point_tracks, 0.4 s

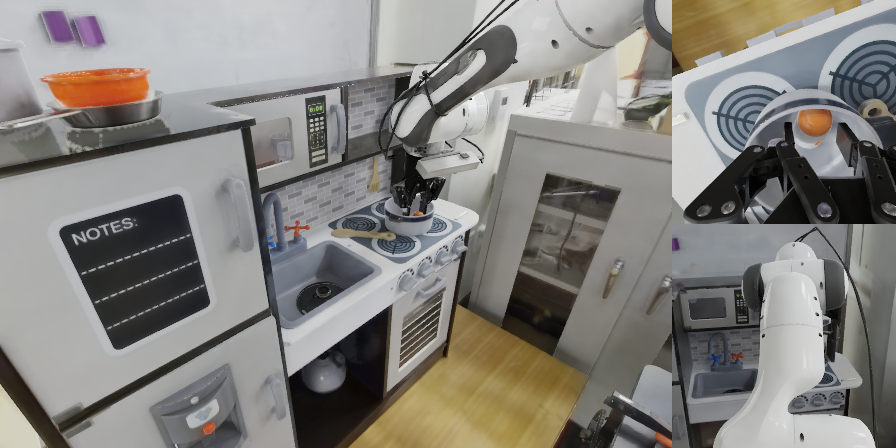R 194 -25 873, 0 84 54, -93 20 -32, 44. Camera 458, -3 -87 -49
0: (420.5, 169.1, 0.808)
1: (425.1, 211.6, 0.883)
2: (403.1, 216.5, 0.863)

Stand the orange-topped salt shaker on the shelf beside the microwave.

0: (422.1, 173.5, 0.808)
1: (425.8, 215.2, 0.885)
2: (404.1, 220.1, 0.864)
